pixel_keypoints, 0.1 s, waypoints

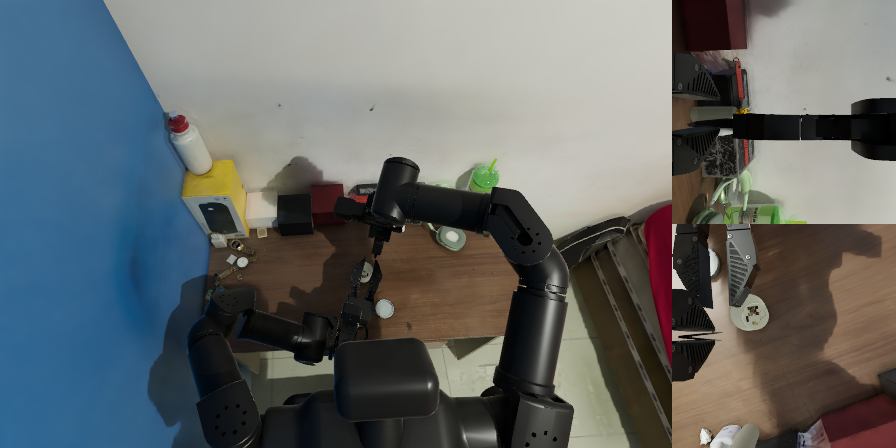R 121 69 1087, 1 48 88, 28 -84 46, 8. L 97 117 1096, 25 -83 50, 97 22 -13, 27. Camera 1146, -1 -48 -88

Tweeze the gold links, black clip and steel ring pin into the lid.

R545508499540540502543531498 L520618501534562504515558502
